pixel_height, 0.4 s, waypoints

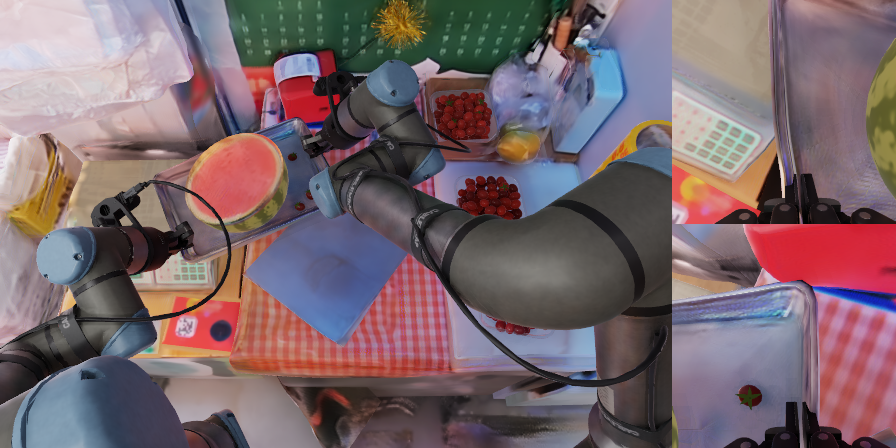R -42 889 588, -44 88 19, 84 34 41, 6. L -287 891 380, 23 86 45, 81 -42 40, 6. Camera 955, 0 90 43, 100 0 0

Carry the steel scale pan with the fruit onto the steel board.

R322151064500494500494 L198249064500495500494
